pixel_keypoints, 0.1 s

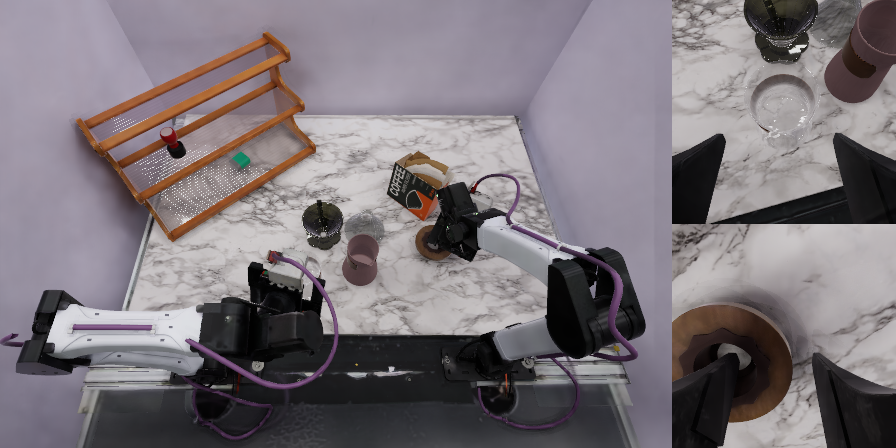R 294 57 916, 24 5 97, 87 43 -24, 63. L -83 120 726, 23 -55 80, 97 23 -12, 90. Camera 852, 0 -49 -87

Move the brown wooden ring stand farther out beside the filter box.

R616533500604527495620538505 L440653506486596505436576506
